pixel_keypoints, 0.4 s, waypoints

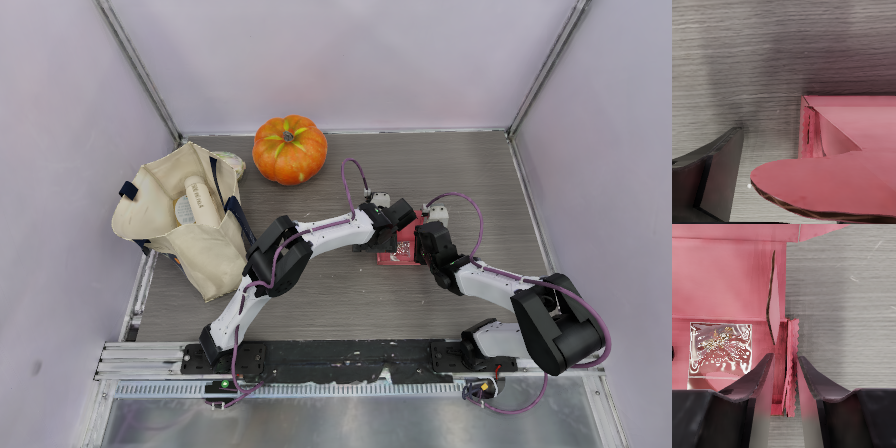R 243 63 1028, 0 -35 94, 100 -4 -1, 20. L 104 64 1049, 1 4 100, 100 1 -1, 66. Camera 962, -2 -50 -87

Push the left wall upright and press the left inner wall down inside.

R594569512578538511592538509 L539536505552535505519534505
